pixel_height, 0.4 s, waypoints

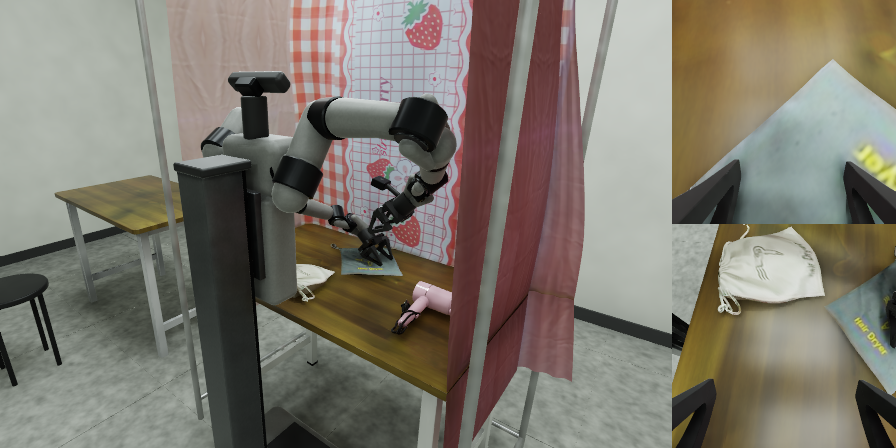R 125 403 1091, -57 72 38, 56 0 83, 90. L 180 632 1345, 58 63 -51, -68 2 -74, 63. Camera 651, 0 34 94, 100 0 0

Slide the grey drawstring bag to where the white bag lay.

R379225248500500500499 L385262015500500501499
